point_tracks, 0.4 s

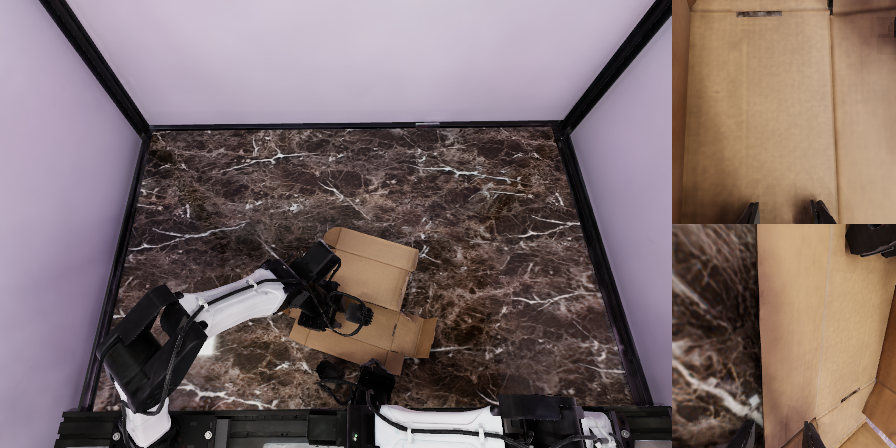R 76 299 838, 12 -24 96, 27 -92 -27, 28. L 6 204 887, 48 50 72, -30 87 -39, 26. Camera 908, -1 -42 -91
0: (370.4, 408.2, 0.722)
1: (369.4, 378.3, 0.844)
2: (376.3, 359.1, 0.831)
10: (309.4, 297.2, 0.801)
11: (335.3, 327.5, 0.878)
12: (341.7, 307.5, 0.896)

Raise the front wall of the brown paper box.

0: (376.2, 406.6, 0.724)
1: (368.7, 376.8, 0.846)
2: (375.1, 357.0, 0.834)
10: (308.1, 299.7, 0.806)
11: (333.0, 330.5, 0.883)
12: (339.5, 310.6, 0.902)
